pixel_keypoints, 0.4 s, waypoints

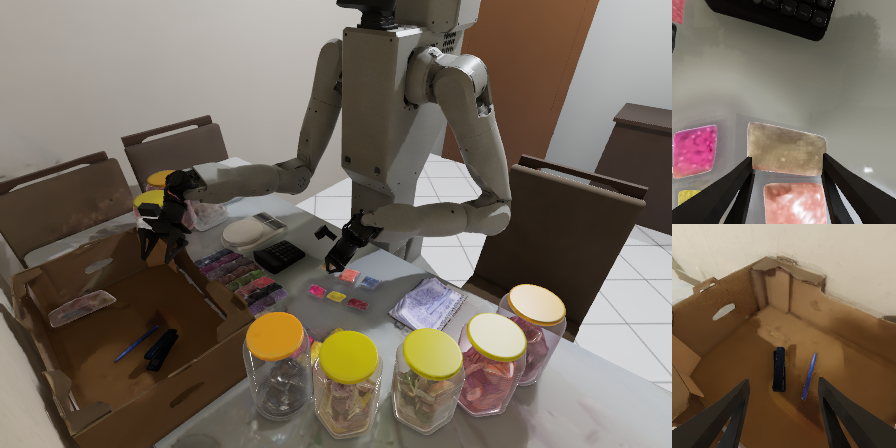R -449 83 922, -13 90 -42, -99 -9 13, 58. L -9 132 1195, -40 60 69, 47 -52 72, 56. Camera 828, 0 -83 -57

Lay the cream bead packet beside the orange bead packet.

R337486500337552499306547501 L514535514503557509494573518
